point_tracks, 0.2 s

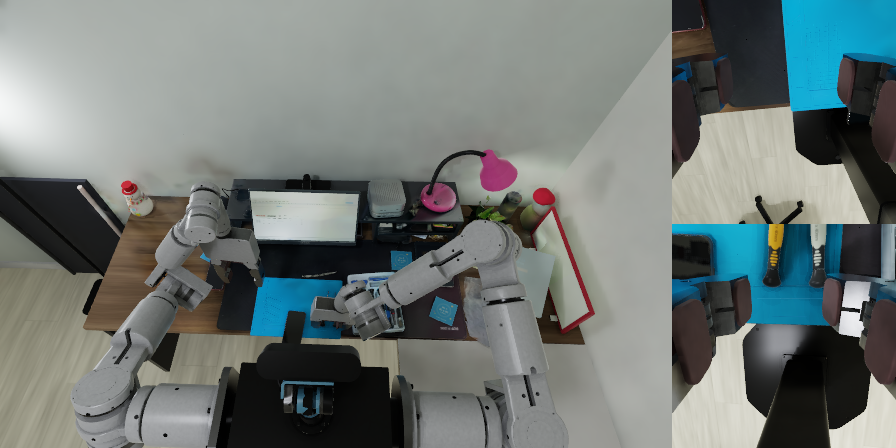R -28 349 1307, -15 43 89, 98 16 9, 68. L -302 182 1239, -1 57 82, 99 13 -9, 97. Camera 1334, 1 -57 -82
0: (333.0, 317.1, 1.200)
1: (315.6, 322.5, 1.303)
2: (340.5, 325.9, 1.311)
10: (236.7, 261.5, 1.141)
11: (261.6, 281.9, 1.234)
12: (227.3, 276.7, 1.244)

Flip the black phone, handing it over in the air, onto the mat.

0: (332.7, 317.8, 1.195)
1: (312.9, 322.7, 1.294)
2: (337.7, 326.8, 1.307)
10: (236.6, 261.5, 1.141)
11: (261.4, 281.9, 1.234)
12: (227.3, 276.7, 1.244)
